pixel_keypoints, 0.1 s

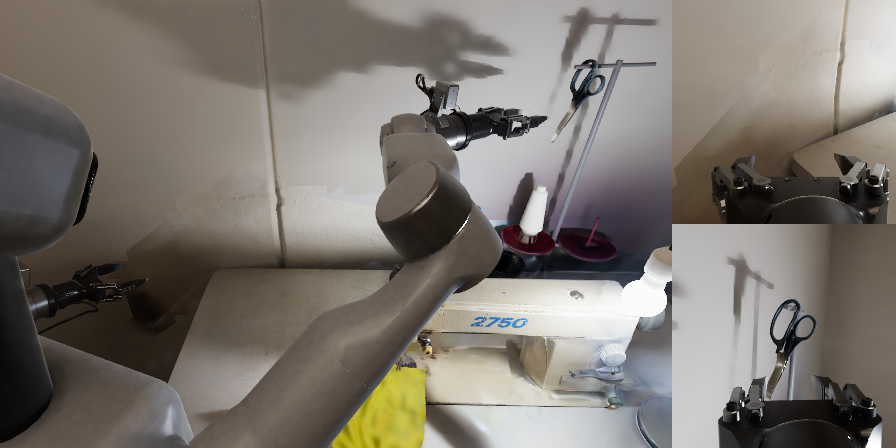R 398 -218 842, 92 -23 31, 38 45 -81, 50. L -467 112 967, 58 -21 79, 80 32 -50, 88. Camera 779, 0 -82 -57

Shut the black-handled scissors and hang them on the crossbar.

R643355497677336501706349495
